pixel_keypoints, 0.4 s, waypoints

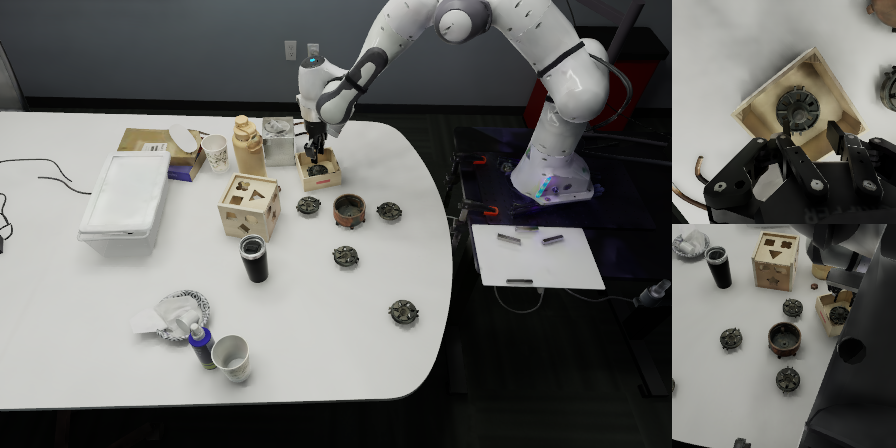R -61 -226 1543, 1 65 76, -38 71 -60, 46. Camera 1140, 0 -64 -77

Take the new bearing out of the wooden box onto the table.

R479358504486391506477412503
